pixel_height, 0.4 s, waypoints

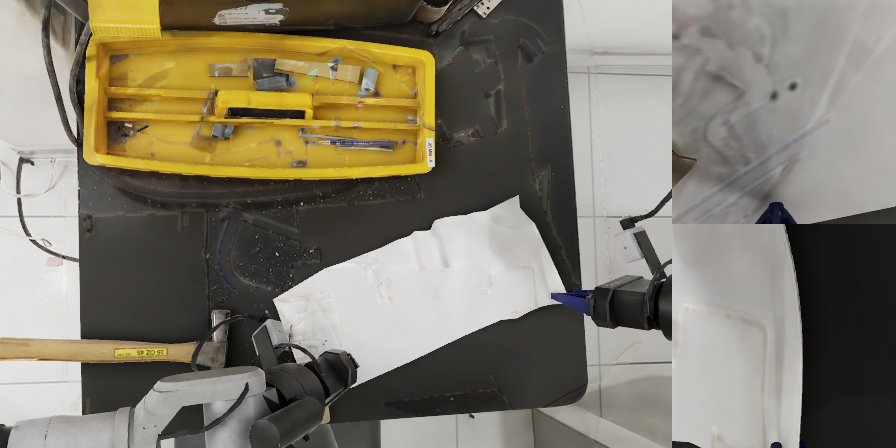R 435 811 -55, -52 85 11, 85 50 18, 8. L 112 834 -171, 50 87 5, 64 -41 65, 0. Camera 847, 11 99 6, 99 -11 0

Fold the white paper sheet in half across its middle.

R570297086500500499492 L343373009500500502500
